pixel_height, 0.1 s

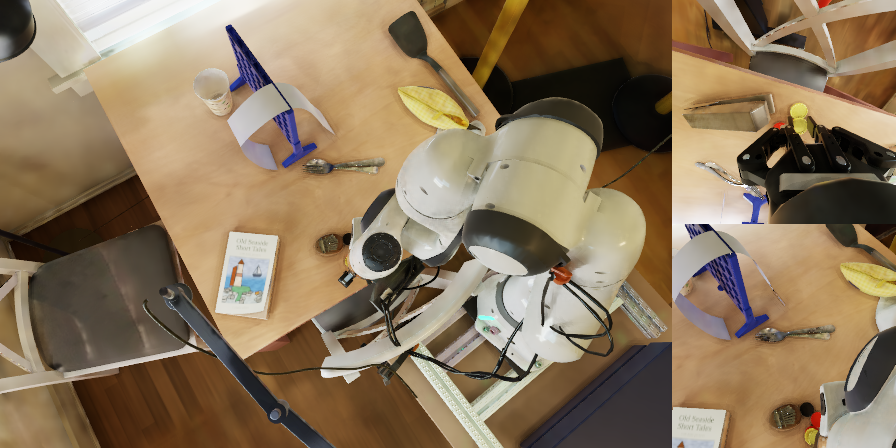R 46 1210 185, -9 99 9, -68 1 -73, 30. Camera 1236, -1 97 23, 100 1 0

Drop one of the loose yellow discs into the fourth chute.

R357265029500500500470
